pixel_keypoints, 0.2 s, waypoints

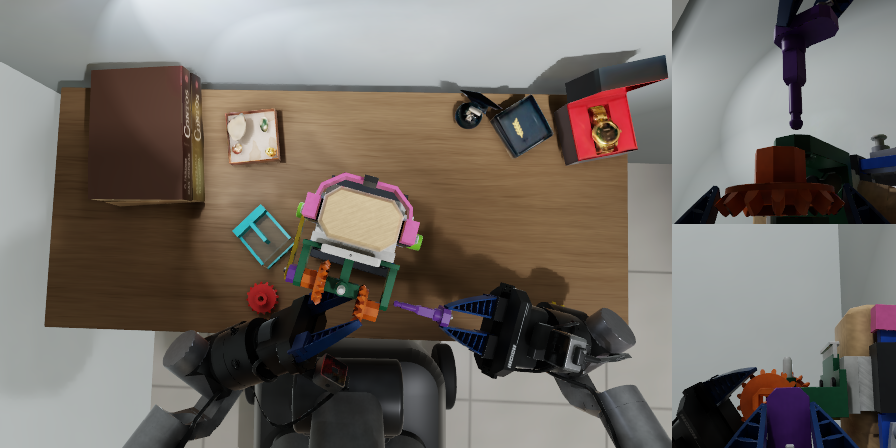R 147 121 597, -86 -24 -46, 26 -96 2, 22. L 24 108 597, 82 -40 -42, 19 -50 84, 60. Camera 858, -4 -6 -100

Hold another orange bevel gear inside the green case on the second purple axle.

R676660501611656502617626501 L448662499522598491515649511
